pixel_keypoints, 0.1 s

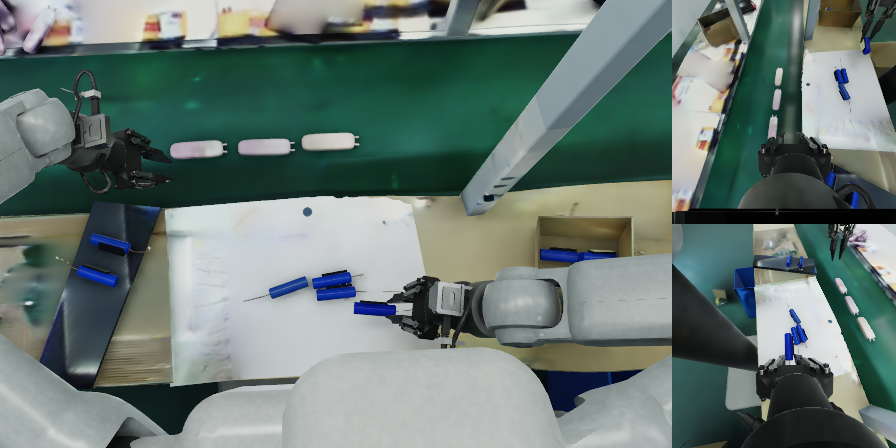R 87 136 1218, -48 12 87, 8 -98 18, 22. L -276 -88 1254, 44 10 89, 14 97 -18, 30. Camera 1321, 0 -18 -98

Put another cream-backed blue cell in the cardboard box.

R598623498553636500554617496 L283401500334444500331396500
